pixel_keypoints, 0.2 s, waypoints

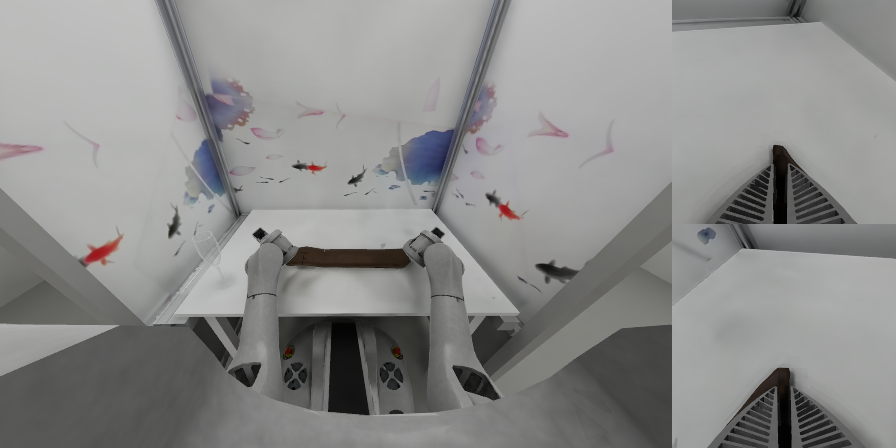R 346 123 809, 33 18 93, 65 66 -36, 8. L -269 126 819, -34 19 92, 63 -68 37, 9. Base. Camera 576, -1 -83 -55

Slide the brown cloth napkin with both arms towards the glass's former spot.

R582540498578540496581544501 L440539500440540497437544503 B500500500
